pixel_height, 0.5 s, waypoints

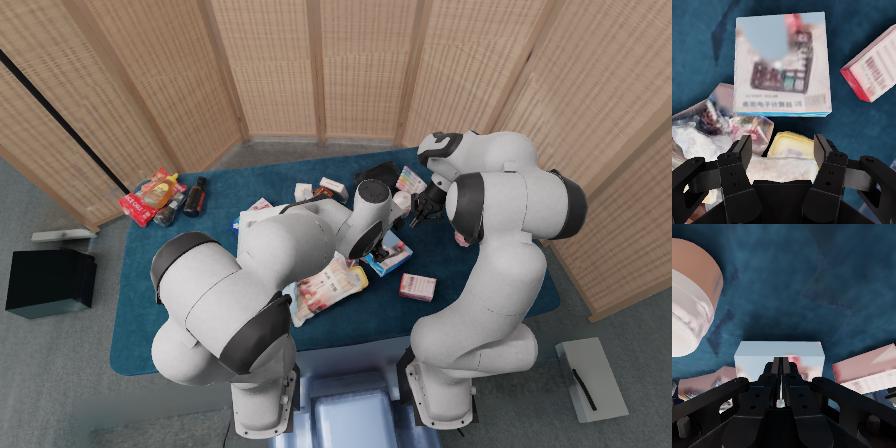R 238 1068 610, -45 82 -36, 65 2 -76, 1. L 79 1011 483, 3 100 4, 61 2 -79, 56. Camera 1162, -1 87 49, 100 2 0

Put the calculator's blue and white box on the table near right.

R413226075501502499499 L367255136499496501499
